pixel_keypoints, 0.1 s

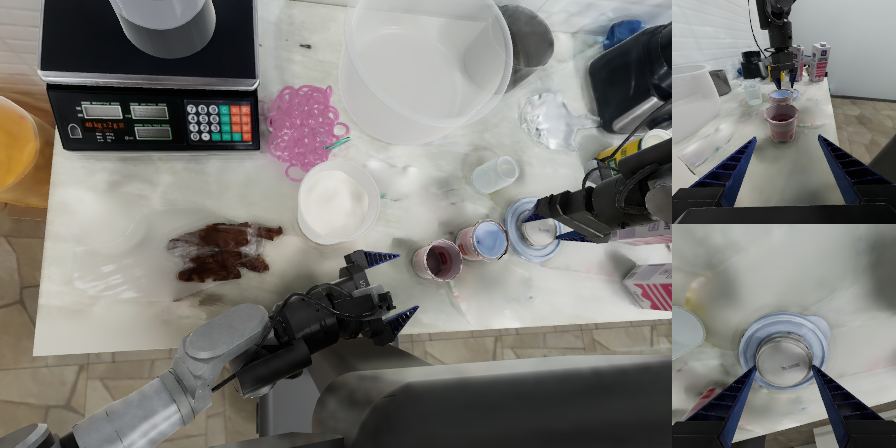R 435 8 771, -19 17 97, 90 43 10, 82. L 119 102 637, 88 -27 39, 33 94 -10, 92. Camera 700, 18 -17 -97

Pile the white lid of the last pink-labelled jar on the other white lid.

R755491500694497503718516498 L508624500580635500557540501
